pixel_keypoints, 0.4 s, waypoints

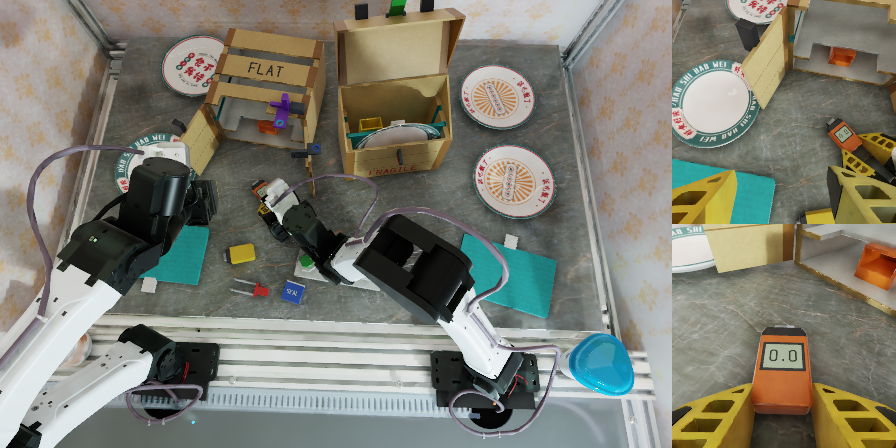R -140 -49 896, -61 -53 59, 75 -63 21, 33. L -258 -62 710, -7 -43 90, 100 -7 4, 55. Camera 844, -1 -32 -95

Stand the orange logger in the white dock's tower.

R473521437437485456444475447 L331490500372445500331449500
